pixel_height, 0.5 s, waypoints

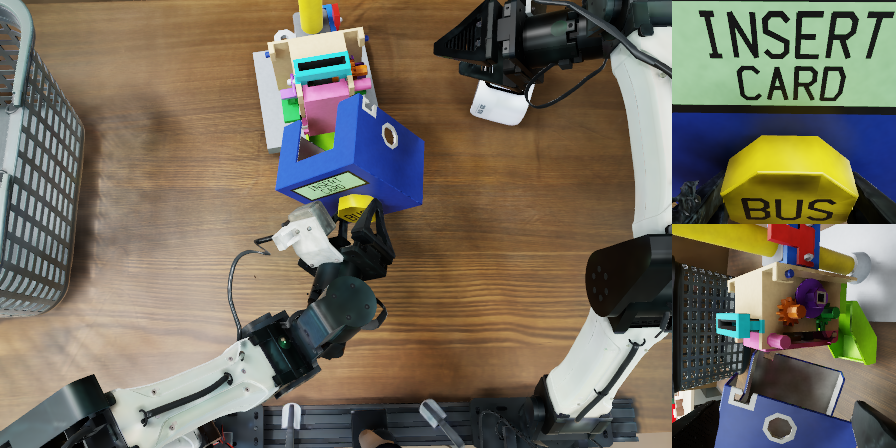R 146 604 395, -80 57 19, 59 80 14, 69. L 26 725 234, 24 27 93, 74 -67 0, 56. Camera 903, 0 96 29, 100 0 0

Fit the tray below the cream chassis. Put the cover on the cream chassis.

R457058298500500500501 L346208169505483548460
